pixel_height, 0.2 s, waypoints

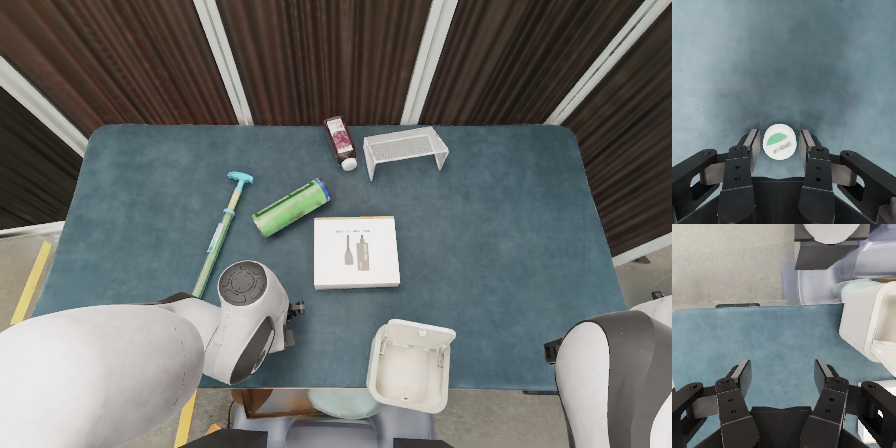R 342 554 26, 2 100 -3, -100 2 5, 57. L -137 840 126, 0 100 0, -99 0 -15, 36. Camera 863, -1 92 39, 100 1 0

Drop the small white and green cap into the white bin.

R609351313504500501528 L278317024500500500464
